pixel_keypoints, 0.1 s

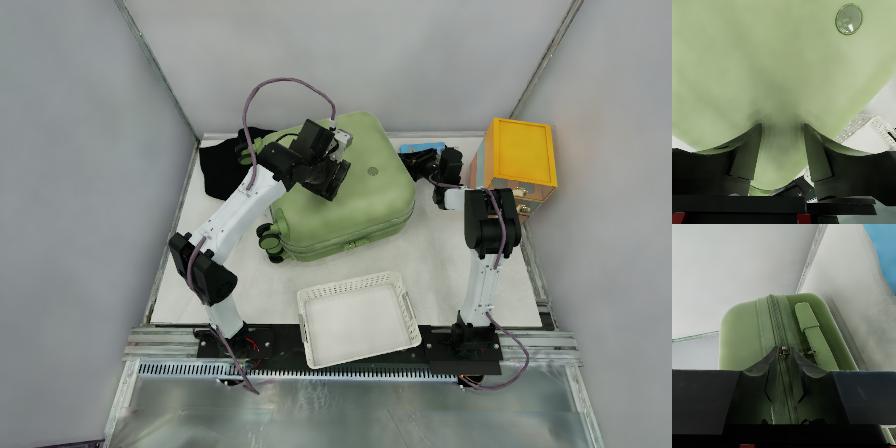R 201 -213 1075, -52 -61 60, 11 64 76, 15. L -26 -95 861, 34 -5 94, 83 49 -27, 55. Camera 956, -3 -49 -87

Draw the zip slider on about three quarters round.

R580417522556385527557393516 L470449520500470519474448521
